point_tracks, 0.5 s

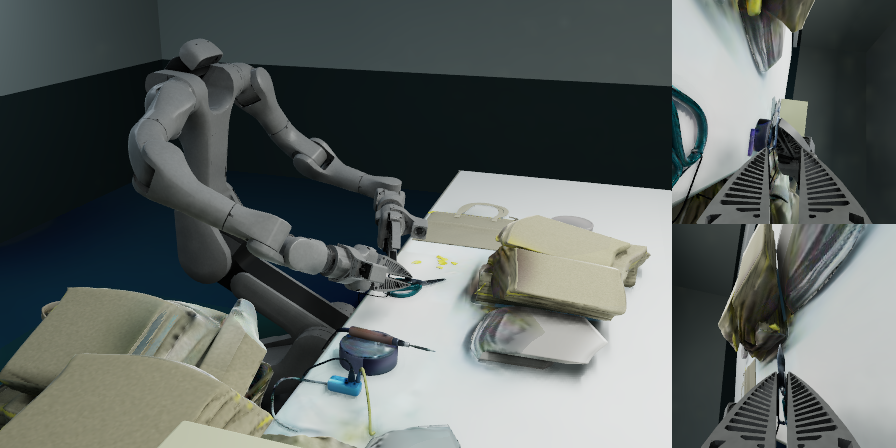R 161 129 1725, 75 22 63, -25 97 -3, 10. L 143 75 1808, -4 41 -91, 12 -90 -42, 40. Camera 808, 0 -94 -34
0: (367.7, 270.2, 1.650)
1: (406.5, 273.1, 1.726)
2: (403.2, 285.6, 1.725)
10: (392.8, 233.7, 1.918)
11: (396.3, 243.8, 1.796)
12: (392.5, 265.4, 1.821)

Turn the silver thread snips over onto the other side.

0: (362.7, 276.1, 1.662)
1: (404.5, 267.7, 1.728)
2: (402.4, 277.9, 1.735)
10: (392.8, 233.9, 1.918)
11: (396.2, 244.3, 1.796)
12: (392.5, 265.6, 1.821)
